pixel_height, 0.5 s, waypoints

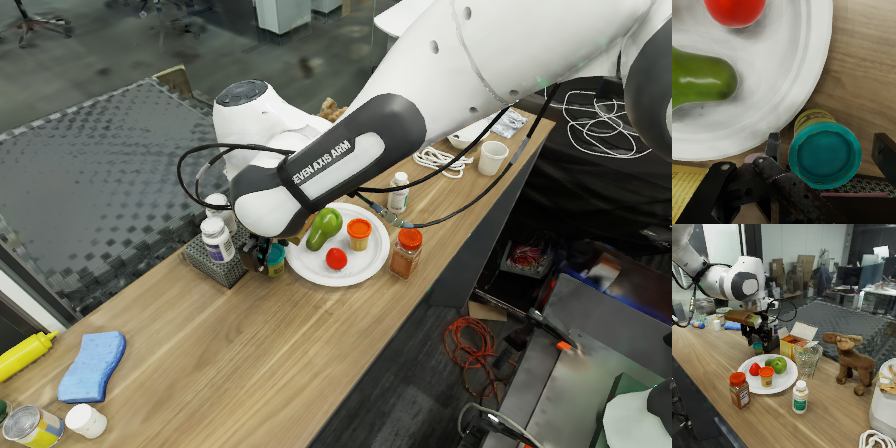R -118 596 443, 1 100 -1, -42 0 -91, 65. Camera 644, 0 75 66, 100 0 0

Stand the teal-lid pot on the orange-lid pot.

R272257044502500500500
